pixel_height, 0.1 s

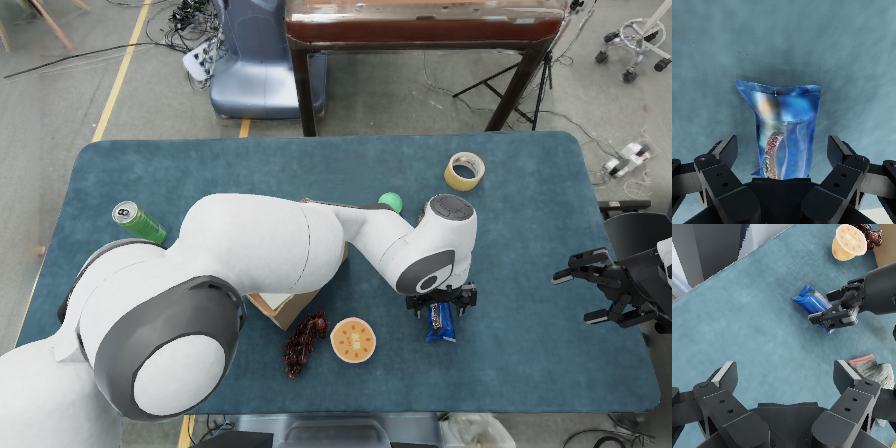R 422 665 141, -54 83 -12, -64 -32 70, 85. L 216 818 146, 12 93 -34, 99 -12 3, 80. Camera 847, -2 91 41, 100 2 0

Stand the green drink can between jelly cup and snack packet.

R572299182500500500501 L440312032500500500500
